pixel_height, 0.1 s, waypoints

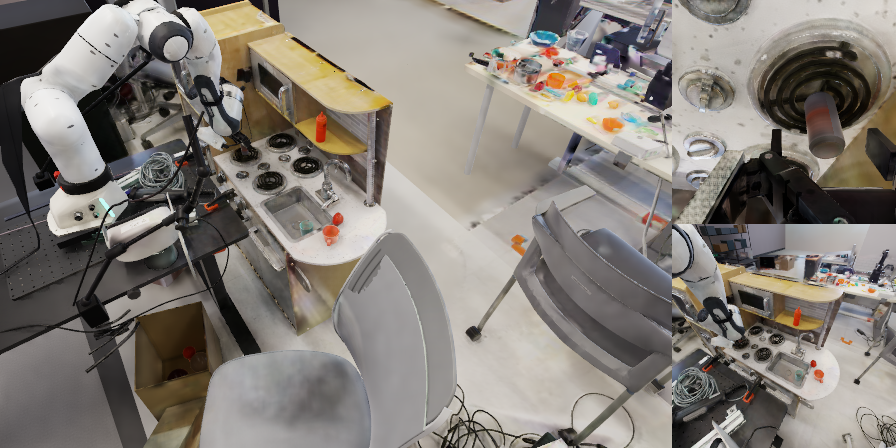R -378 1050 1458, 27 90 34, -78 0 63, 68. Camera 1118, 0 72 69, 100 0 0

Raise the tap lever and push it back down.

R241143078500499500500
